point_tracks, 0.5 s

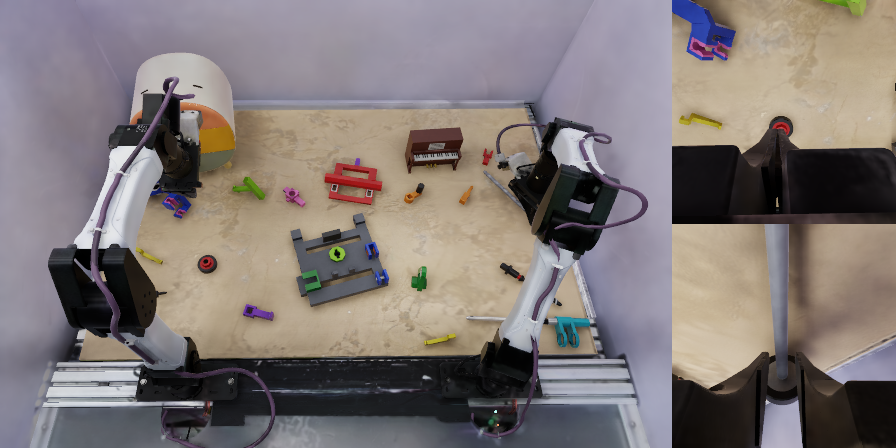R 487 -15 1090, -2 57 82, 85 -42 32, 22. L -301 -71 935, -1 8 100, 100 0 1, 0. Camera 966, 0 -49 -87
0: (556.1, 186.2, 0.992)
1: (529.1, 221.4, 1.084)
2: (541.2, 214.1, 1.097)
10: (172.0, 179.6, 0.815)
11: (197.0, 190.1, 0.935)
12: (187.4, 190.1, 0.934)

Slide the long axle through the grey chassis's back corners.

0: (559.9, 178.9, 0.954)
1: (535.9, 214.7, 1.048)
2: (541.5, 210.8, 1.055)
10: (171.9, 179.6, 0.815)
11: (197.0, 190.1, 0.935)
12: (187.4, 190.1, 0.934)
